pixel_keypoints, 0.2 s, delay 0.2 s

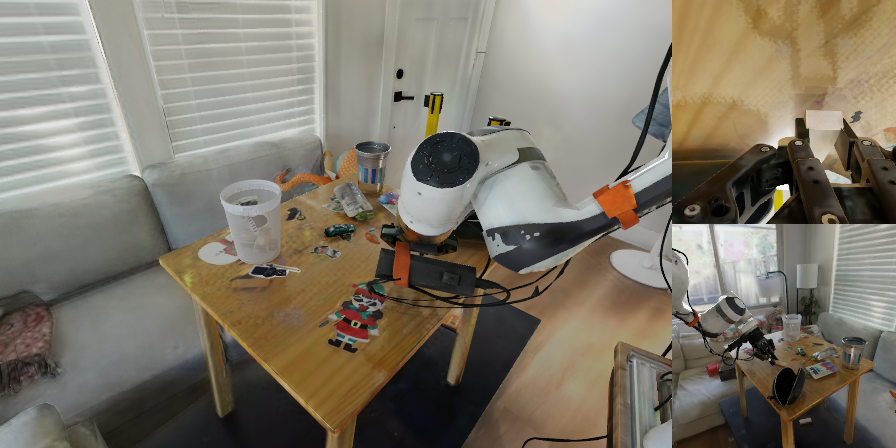R 155 53 703, 11 36 93, -97 -17 18, 25. Camera 444, 0 -85 -53

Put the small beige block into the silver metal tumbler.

R577403490574469478565463477
